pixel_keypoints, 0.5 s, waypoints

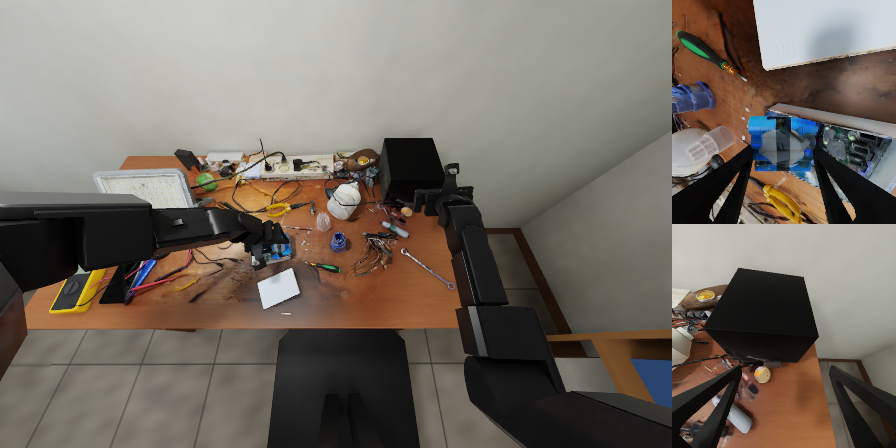R 294 -93 631, 9 -47 88, 99 -5 -12, 99. L -187 67 688, 44 38 81, -86 43 27, 66. Base. Camera 668, 0 -50 -87

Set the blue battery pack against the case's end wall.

L415512497435537497453523501 B500500500
